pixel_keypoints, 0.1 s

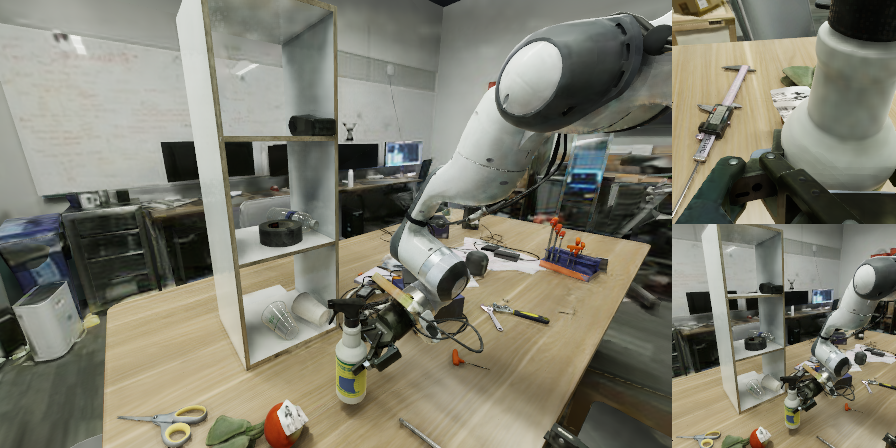R 24 295 608, -82 52 -24, -42 -27 86, 67. Camera 600, -1 -96 -28

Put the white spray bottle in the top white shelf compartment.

R556602441511656488505636438
